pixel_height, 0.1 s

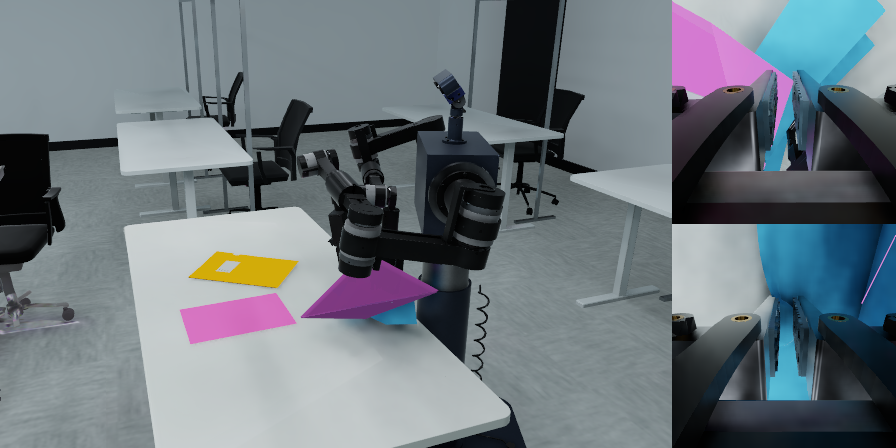R 140 836 1558, -4 100 -2, -84 -5 -54, 9. L 49 723 1548, 17 99 0, 40 -7 92, 10. Base. Head 0 36. Camera 860, 0 34 94, 100 0 0

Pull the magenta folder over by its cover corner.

R383310024500500500498 L353276137501500500497 B500500500
